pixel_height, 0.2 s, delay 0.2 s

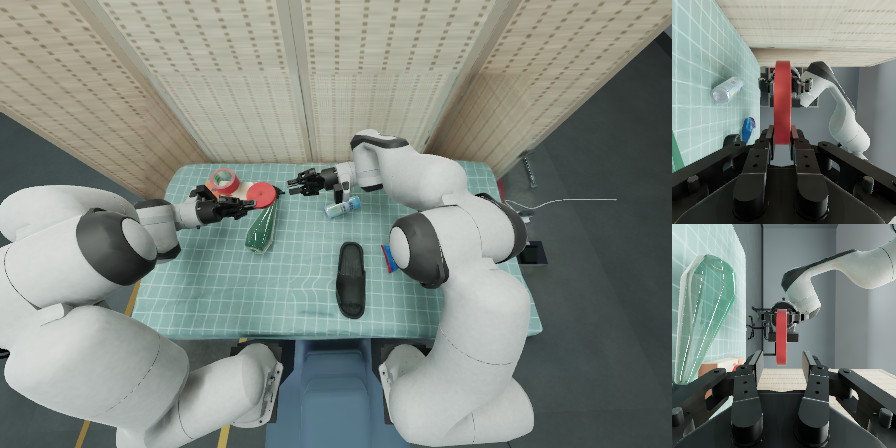R -152 672 414, -97 0 -25, 0 -100 0, 42. L -285 675 348, 98 1 19, 1 -100 1, 15. Camera 876, -1 92 38, 100 1 0

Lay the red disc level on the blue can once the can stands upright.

R293188203500500500499 L251205205500500498485
